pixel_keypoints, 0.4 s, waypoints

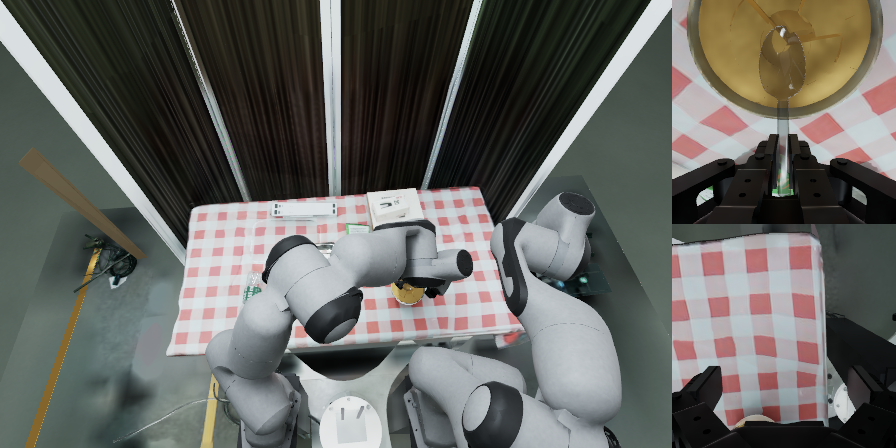R 496 137 1034, 1 55 84, 0 84 -55, 85. L 202 168 1248, -40 21 89, -58 70 -42, 7. Camera 1246, -1 -52 -85

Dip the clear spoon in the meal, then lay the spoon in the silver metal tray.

R696542500 L569556480548568484551562481
